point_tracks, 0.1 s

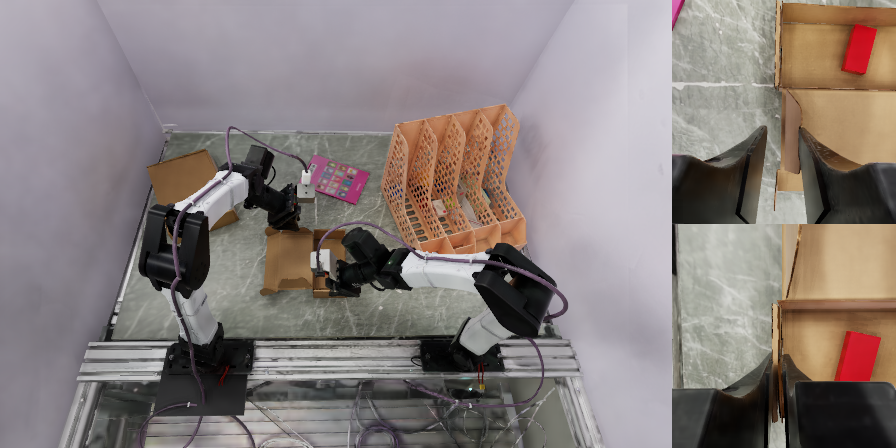R -12 174 948, -75 37 55, -3 -85 53, 8. L -105 -4 982, 71 36 61, 3 85 -53, 29. Camera 943, 4 -52 -85
0: (368.7, 277.8, 0.882)
1: (331.7, 296.3, 0.940)
2: (331.4, 286.2, 0.955)
10: (259.4, 204.9, 0.908)
11: (296.5, 230.2, 0.968)
12: (297.0, 214.7, 0.995)

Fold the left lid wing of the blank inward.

0: (368.7, 277.8, 0.882)
1: (331.6, 294.9, 0.942)
2: (331.4, 287.6, 0.953)
10: (259.5, 202.9, 0.916)
11: (296.4, 228.5, 0.975)
12: (297.0, 213.0, 1.002)
